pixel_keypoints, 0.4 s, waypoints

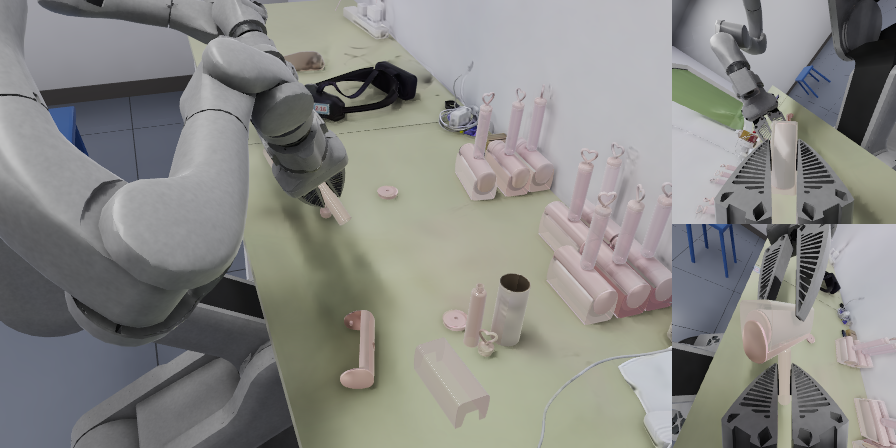R -14 -46 1047, 18 31 93, 83 -56 2, 21. L -74 -129 1058, 33 79 -52, -65 59 49, 46. Camera 677, 0 -82 -57

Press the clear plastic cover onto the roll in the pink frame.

R473409501484459502495448501 L432301500443393496462361503
